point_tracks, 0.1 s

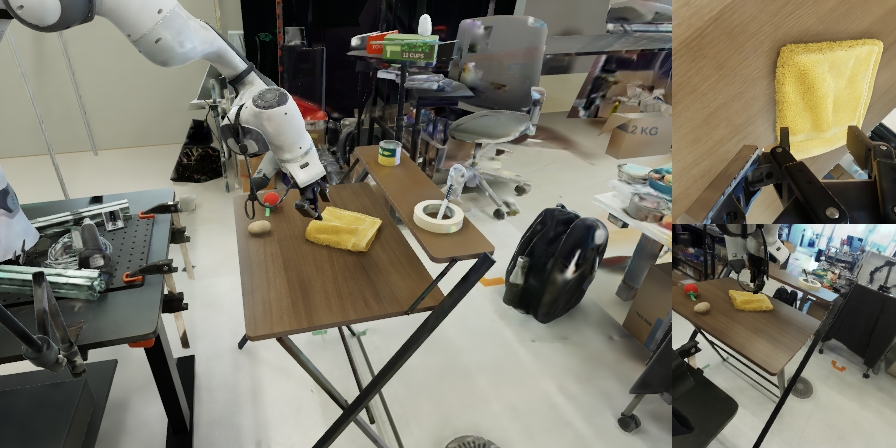R -36 -40 1116, 27 59 76, 32 -80 51, 55. Camera 670, 0 -85 -52
0: (306.5, 175.9, 1.025)
1: (316.7, 220.1, 1.097)
2: (326.8, 196.7, 1.135)

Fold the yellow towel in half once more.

0: (312.1, 178.5, 1.027)
1: (322.9, 221.5, 1.101)
2: (333.0, 197.5, 1.137)
